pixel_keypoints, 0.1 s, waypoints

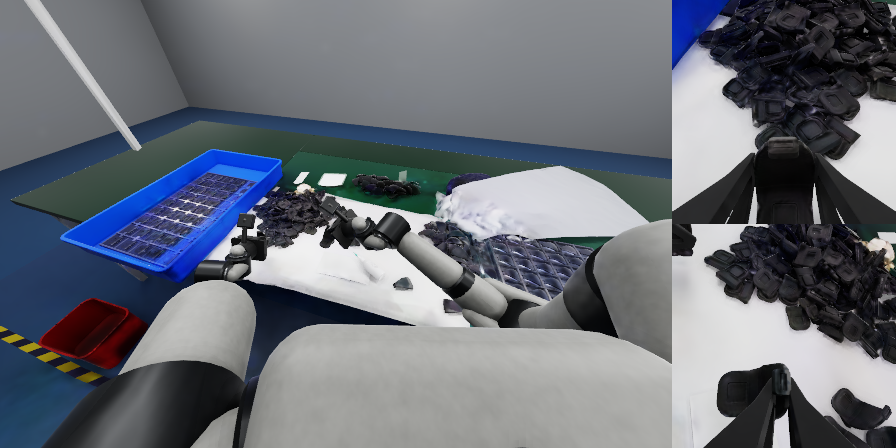R -15 20 634, -58 8 81, 51 -74 44, 8. L -254 56 677, 9 -23 97, 99 8 -7, 40. Base. Camera 595, 0 -71 -70

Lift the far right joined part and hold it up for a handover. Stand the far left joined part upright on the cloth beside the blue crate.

R519506499493512502497506496 L404543506426523507420522502 B500500500
